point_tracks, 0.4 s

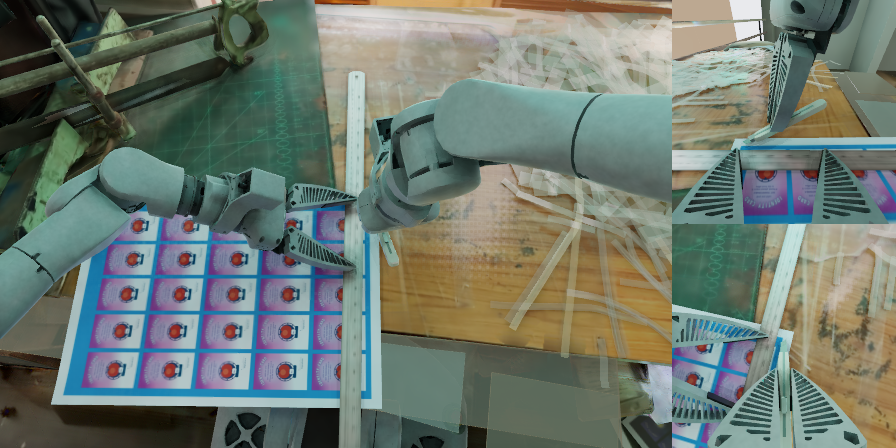R 69 -2 821, -7 20 98, 98 -19 11, 14. L 18 13 840, 88 20 43, -3 93 -38, 103. Camera 802, -4 -39 -92
0: (394.2, 204.2, 0.703)
1: (370.1, 224.8, 0.819)
2: (391.4, 220.5, 0.822)
10: (277.5, 216.1, 0.789)
11: (346.8, 269.2, 0.817)
12: (348.4, 196.9, 0.864)

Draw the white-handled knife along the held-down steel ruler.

0: (393.6, 203.6, 0.705)
1: (374.1, 223.5, 0.821)
2: (386.6, 221.0, 0.823)
10: (276.3, 217.9, 0.793)
11: (345.0, 270.7, 0.822)
12: (346.5, 199.1, 0.869)
